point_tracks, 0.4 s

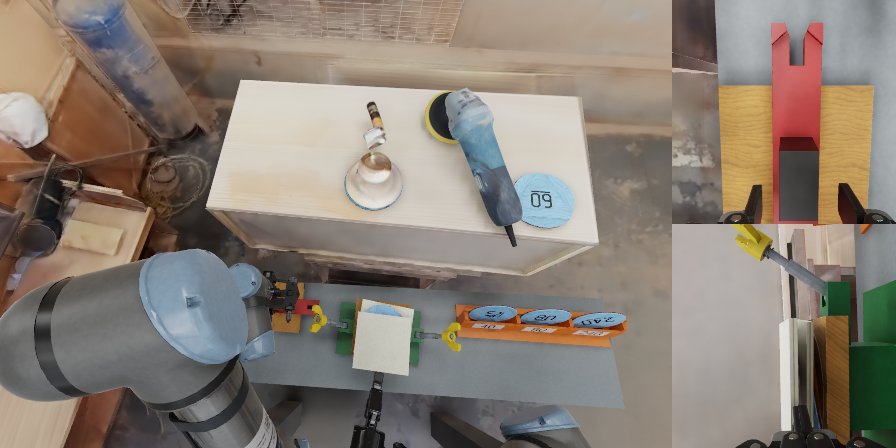R 107 384 879, 23 -89 40, 2 42 91, 0. L -182 224 1008, 4 35 94, -6 94 -35, 55. Camera 1770, -3 -35 -94
0: (369.6, 431.3, 0.831)
1: (379.2, 377.4, 0.870)
2: (378.5, 377.5, 0.888)
10: (262.8, 295.2, 0.896)
11: (270.9, 315.3, 0.995)
12: (274.2, 288.9, 1.021)

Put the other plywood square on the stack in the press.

0: (370.5, 420.3, 0.839)
1: (380.0, 367.3, 0.878)
2: (379.2, 367.7, 0.896)
10: (262.9, 295.1, 0.896)
11: (270.9, 315.3, 0.995)
12: (274.2, 288.8, 1.021)
